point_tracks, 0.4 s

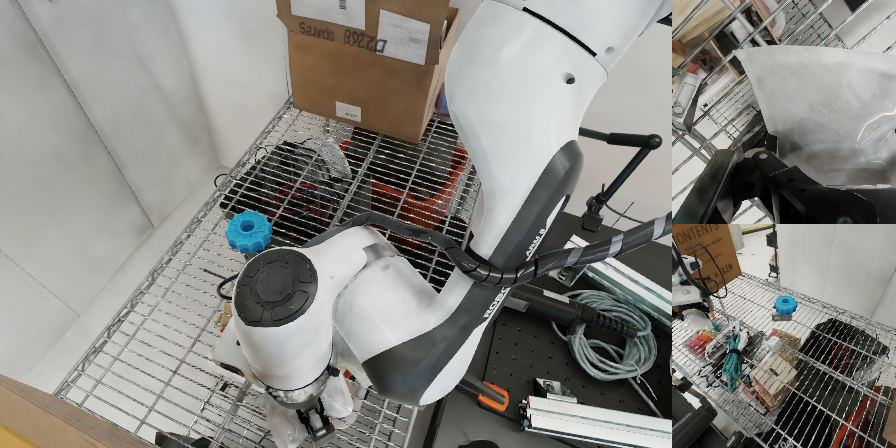R -45 263 602, 1 62 79, 46 70 -56, 75. Camera 682, 0 -60 -80
0: (297.8, 377.1, 0.507)
1: (292.0, 374.7, 0.628)
2: (319.1, 435.8, 0.575)

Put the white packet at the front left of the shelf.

0: (336.1, 396.4, 0.500)
1: (329.0, 399.4, 0.611)
2: (343.8, 438.0, 0.581)
